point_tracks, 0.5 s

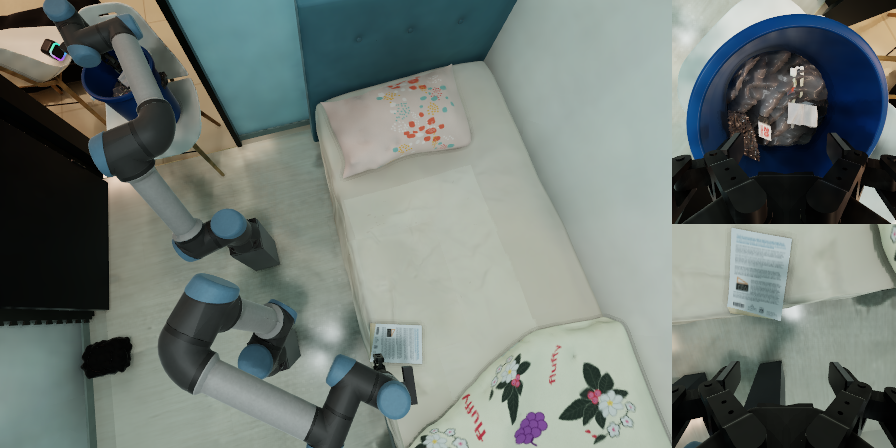R 130 472 1008, 0 27 96, 9 96 -27, 85. L -879 -621 1275, -13 10 99, -84 -55 -6, 80. Camera 1401, 0 -27 -96
0: (383.9, 385.6, 0.892)
1: (376.1, 359.5, 1.022)
2: (380.5, 396.5, 0.993)
10: (91.3, 44.2, 1.156)
11: (98.5, 56.7, 1.272)
12: (121.1, 71.5, 1.277)

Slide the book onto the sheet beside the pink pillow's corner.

0: (384.0, 385.7, 0.892)
1: (376.2, 359.5, 1.022)
2: (380.6, 396.6, 0.993)
10: (99.6, 50.3, 1.063)
11: (102.3, 58.1, 1.171)
12: (128.9, 76.3, 1.190)
